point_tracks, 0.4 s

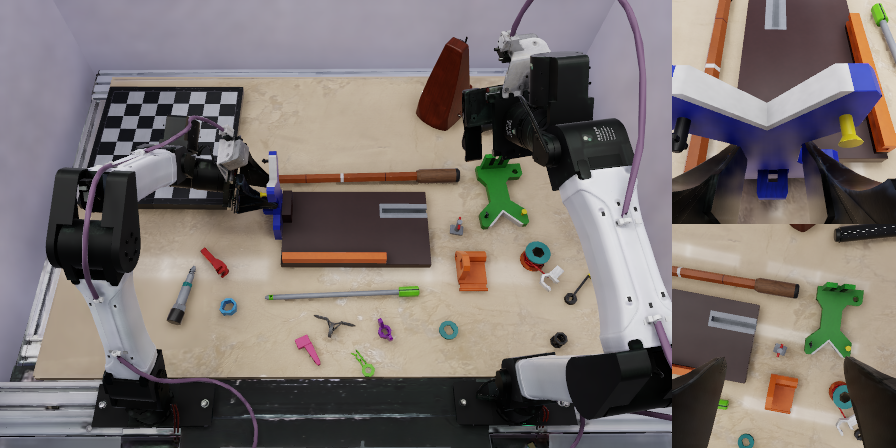R 244 -136 822, -13 -35 93, 98 -17 7, 87. L -121 -61 1024, 98 9 18, 1 87 -49, 40. Camera 957, -1 -48 -88
0: (532.4, 153.1, 0.710)
1: (461.8, 140.6, 0.818)
2: (529.4, 129.4, 0.825)
10: (207.6, 185.3, 1.002)
11: (271.4, 205.2, 1.009)
12: (272.8, 178.8, 1.039)

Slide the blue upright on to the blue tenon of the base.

0: (532.2, 153.1, 0.711)
1: (461.7, 140.7, 0.818)
2: (529.3, 129.5, 0.826)
10: (209.5, 184.8, 1.004)
11: (272.9, 203.2, 1.012)
12: (274.7, 181.5, 1.035)
